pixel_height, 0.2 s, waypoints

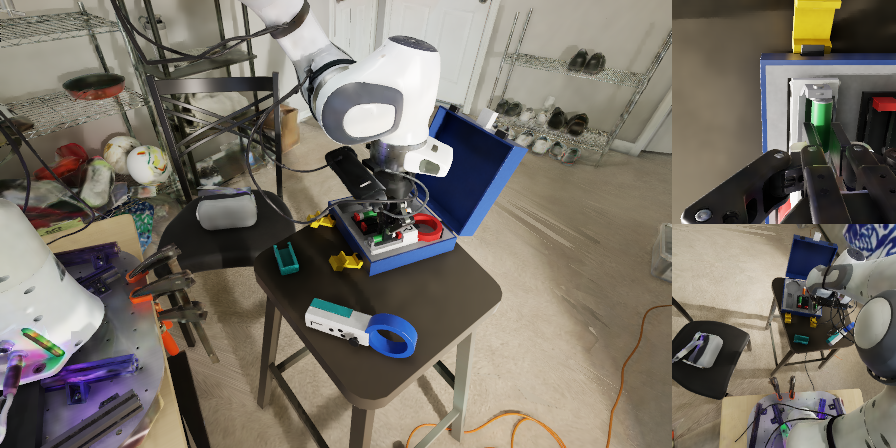R 111 436 504, 2 100 4, -40 -3 92, 14. Camera 441, 2 64 77, 100 -3 0

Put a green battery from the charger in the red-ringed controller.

R387234002495502502486
